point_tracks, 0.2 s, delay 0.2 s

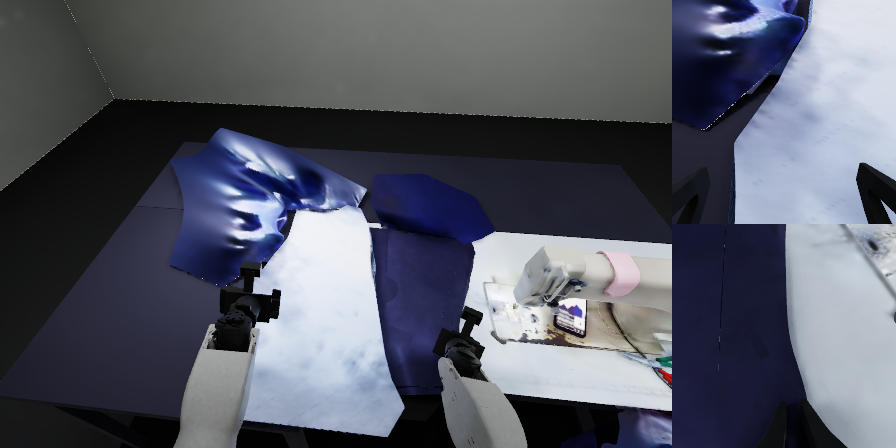R 318 303 874, 31 4 95, 88 35 -30, 9. L -201 170 829, -4 -18 98, 99 12 6, 89. Base. Camera 865, -1 -69 -72
0: (458.7, 354.4, 0.760)
1: (451.3, 336.5, 0.879)
2: (462.3, 341.6, 0.870)
10: (244.4, 313.6, 0.711)
11: (277.5, 294.3, 0.833)
12: (233.4, 289.8, 0.826)
base: (0.000, 0.000, 0.000)

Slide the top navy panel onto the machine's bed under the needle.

0: (496.7, 362.7, 0.752)
1: (484.6, 343.5, 0.870)
2: (492.4, 346.8, 0.864)
10: (244.5, 313.5, 0.711)
11: (277.5, 294.2, 0.833)
12: (233.5, 289.7, 0.826)
